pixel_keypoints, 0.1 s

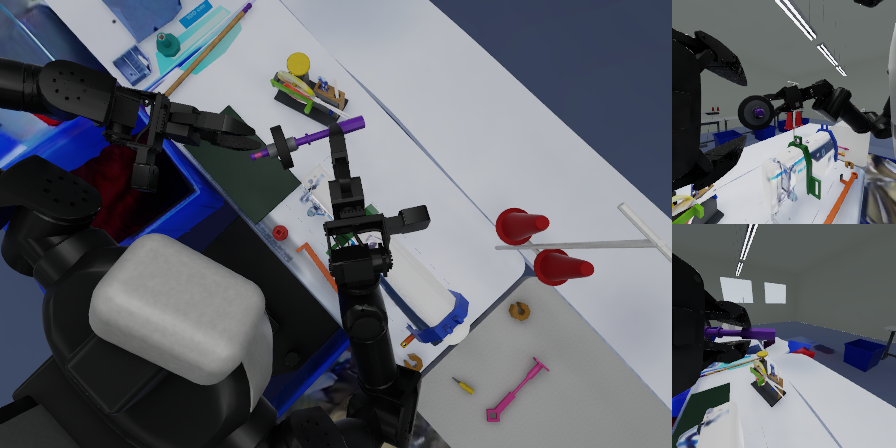R -2 -168 750, -15 -91 38, 5 37 93, 23. L -134 -152 738, 98 18 7, -8 4 100, 92. Camera 1104, 0 -7 -100

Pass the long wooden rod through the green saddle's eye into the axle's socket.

R509450500498360514499369486 L348355526416380524410349540
